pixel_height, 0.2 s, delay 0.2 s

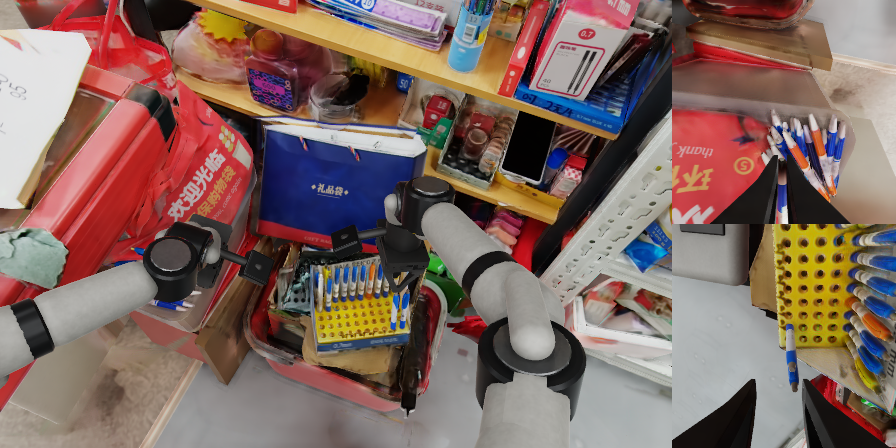R 115 865 376, -3 94 -35, -11 34 93, 29. L -198 858 395, -13 98 15, -28 11 -95, 5. Camera 970, 2 87 49, 100 -2 0

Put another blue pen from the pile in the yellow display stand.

R374271168489533512501 L217285112533558510495
